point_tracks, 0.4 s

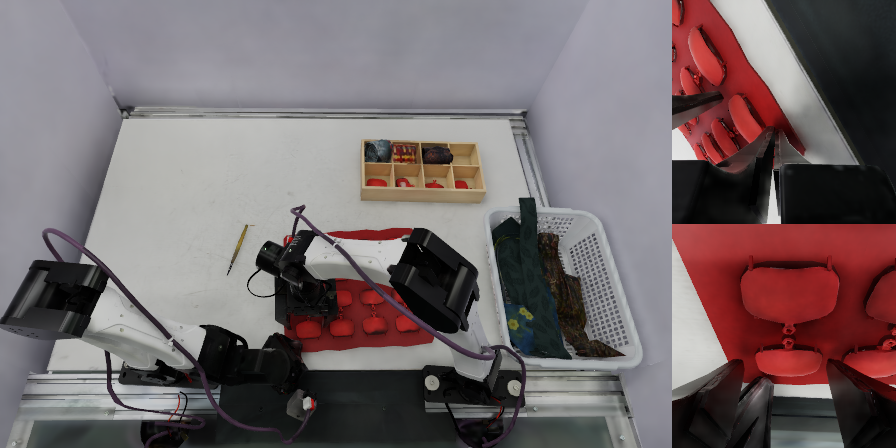R -62 207 945, -3 51 86, 100 -5 7, 65. L -81 257 923, 62 15 77, -51 82 25, 0. Camera 944, 1 -51 -86
0: (305.5, 301.2, 0.842)
1: (287.1, 322.6, 0.942)
2: (326.8, 320.0, 0.948)
10: (253.2, 351.4, 0.831)
11: (294.9, 351.0, 0.926)
12: (299.6, 343.8, 0.921)

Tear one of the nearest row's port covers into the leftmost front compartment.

0: (304.9, 302.6, 0.852)
1: (289.2, 324.6, 0.953)
2: (327.9, 321.6, 0.956)
10: (249.0, 352.6, 0.838)
11: (287.3, 354.0, 0.936)
12: (292.5, 346.9, 0.932)
